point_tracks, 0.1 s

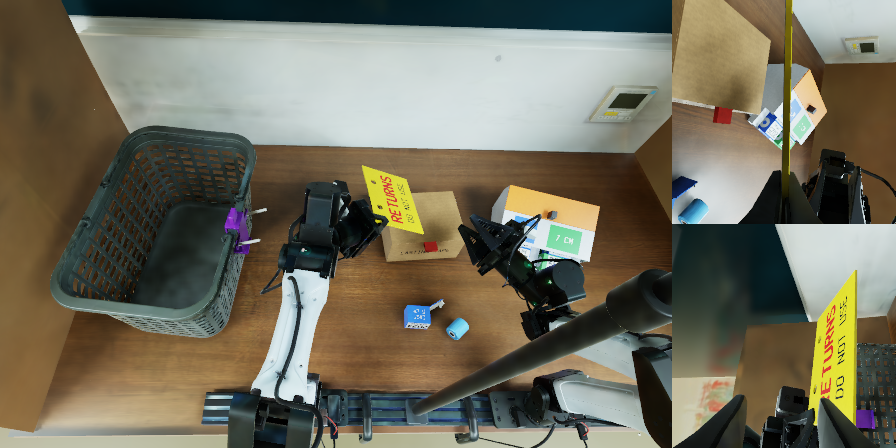R 270 4 803, -67 -71 21, -28 50 82, 38. L 89 -5 789, 70 -21 69, 45 -61 -65, 3. Camera 940, 4 -54 -84
0: (515.8, 269.7, 0.778)
1: (478.5, 218.5, 0.780)
2: (462.6, 232.7, 0.827)
10: (339.3, 235.2, 0.707)
11: (384.3, 217.6, 0.782)
12: (378.2, 224.8, 0.797)

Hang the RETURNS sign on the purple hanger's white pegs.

0: (517.2, 270.7, 0.779)
1: (480.1, 219.0, 0.782)
2: (463.9, 233.7, 0.829)
10: (321.9, 233.8, 0.678)
11: (368.1, 217.7, 0.759)
12: (361.3, 222.8, 0.772)
